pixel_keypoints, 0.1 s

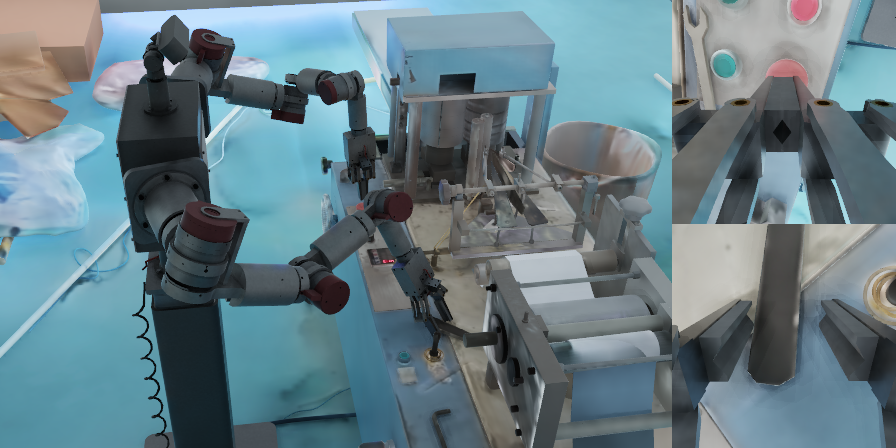R 252 242 1862, 46 82 33, -52 55 -65, 47. L 78 -87 2245, 8 82 57, -94 25 -23, 0. Camera 1267, 0 -83 -56

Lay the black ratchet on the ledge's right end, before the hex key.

R585591500612639499601663501 L524401500524456500530454500
